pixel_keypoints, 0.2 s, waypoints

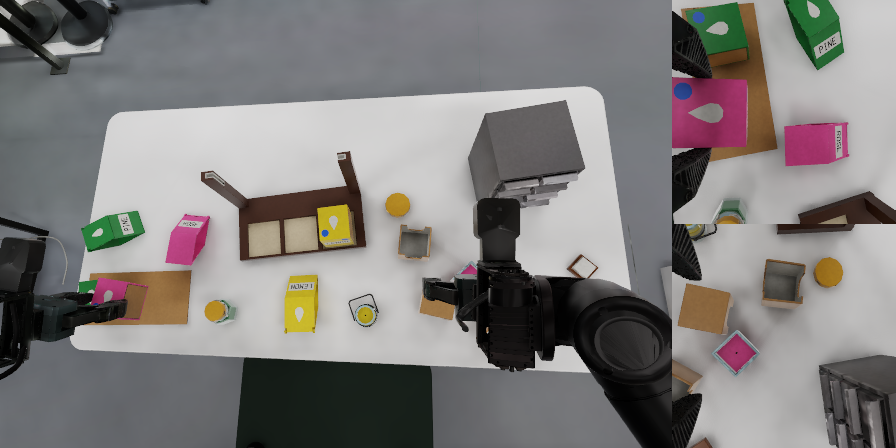R 219 95 665, 16 -1 99, 99 0 -16, 95. L -429 145 765, 18 0 98, 98 12 -18, 62. Camera 861, -15 -24 -96

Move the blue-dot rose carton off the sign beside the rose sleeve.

R646606500597584500668587500 L211615460286600467251591466
